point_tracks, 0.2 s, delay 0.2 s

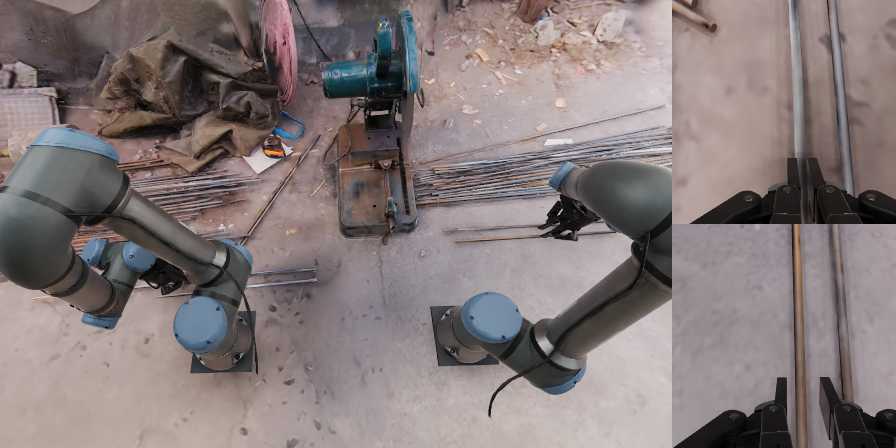R 660 23 1200, -41 42 81, -2 -89 45, 24. L -483 183 1231, 48 36 80, 10 89 -45, 8. Camera 1200, 1 -46 -89
0: (579.7, 214.5, 1.102)
1: (546.5, 237.6, 1.190)
2: (542.7, 225.2, 1.209)
10: (155.5, 270.7, 1.135)
11: (187.0, 284.4, 1.224)
12: (187.7, 276.2, 1.237)

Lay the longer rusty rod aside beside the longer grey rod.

0: (579.7, 214.5, 1.102)
1: (546.5, 237.7, 1.190)
2: (542.6, 225.2, 1.210)
10: (155.6, 271.2, 1.134)
11: (186.9, 286.7, 1.221)
12: (187.9, 274.7, 1.239)
